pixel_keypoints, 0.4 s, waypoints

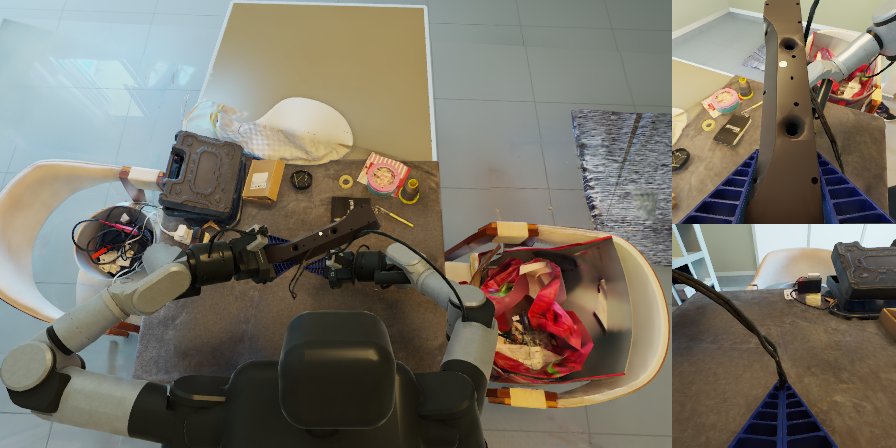R -88 130 1266, -96 5 27, 6 -93 37, 3. L -105 66 999, 84 -11 54, 36 85 -38, 52. Camera 1312, 0 -37 -93

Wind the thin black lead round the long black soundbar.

R514552496475556499476550497 L406567507455566515452547499
